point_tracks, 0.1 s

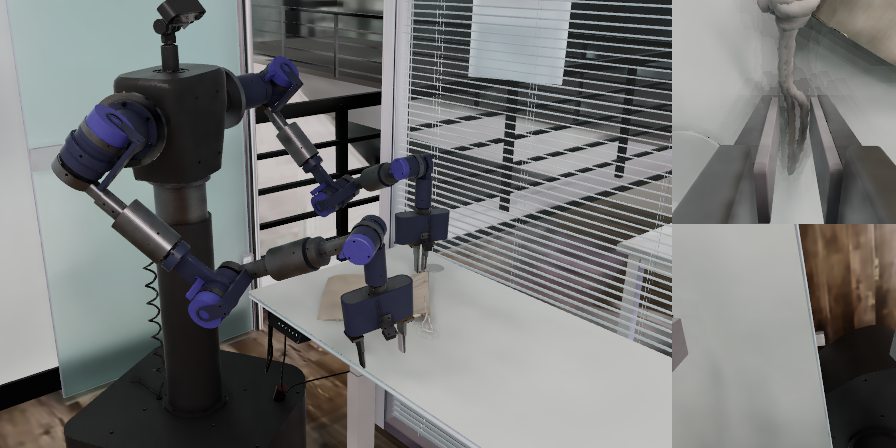R 101 283 1594, 10 88 46, -90 28 -35, 90. L 244 125 2120, 0 94 34, -95 11 -29, 13. Camera 878, 0 -94 -34
0: (378.6, 307.9, 1.539)
1: (404.1, 345.3, 1.613)
2: (360.1, 362.3, 1.575)
10: (421.8, 228.4, 2.078)
11: (414.8, 267.9, 2.115)
12: (425.4, 266.4, 2.125)

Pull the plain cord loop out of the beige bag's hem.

0: (398.2, 295.5, 1.595)
1: (423.9, 334.0, 1.662)
2: (379.0, 347.0, 1.636)
10: (421.8, 228.3, 2.078)
11: (416.9, 267.6, 2.117)
12: (423.3, 266.7, 2.123)
